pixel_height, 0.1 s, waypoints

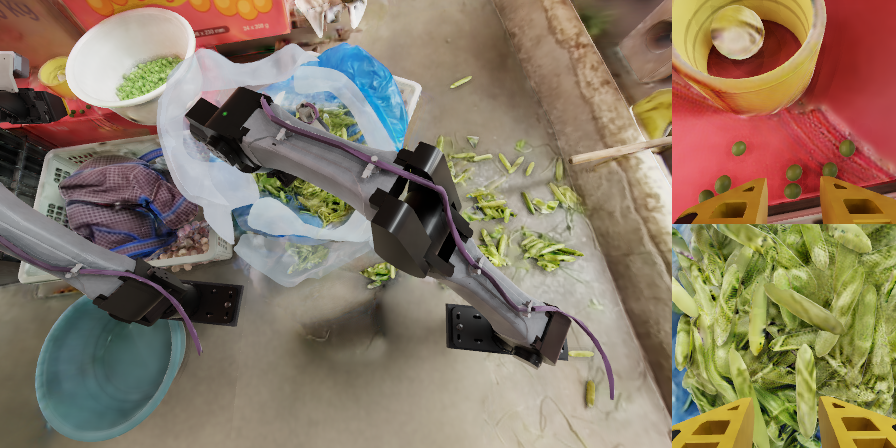R -106 488 296, 20 85 48, 64 25 -72, 29. L -672 473 437, 2 75 66, 100 0 -4, 22. Camera 737, -5 96 29, 100 5 0

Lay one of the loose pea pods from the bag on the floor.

R297158246499498500499 L055106267499499499498
